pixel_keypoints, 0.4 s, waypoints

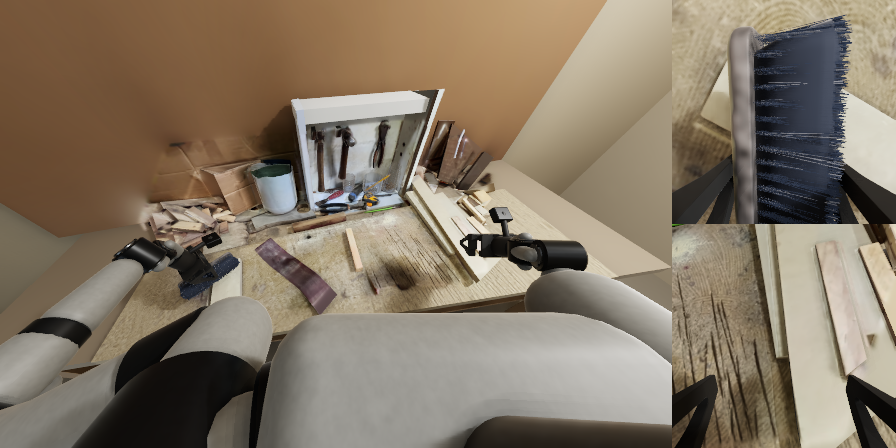R 462 61 618, 0 -1 100, 100 -1 0, 89. L -419 158 627, 19 52 83, 74 48 -47, 58. Base. Camera 646, -1 -70 -72

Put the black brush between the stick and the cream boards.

R673534500621528500657528500 L343551499379580505370563496 B506487478
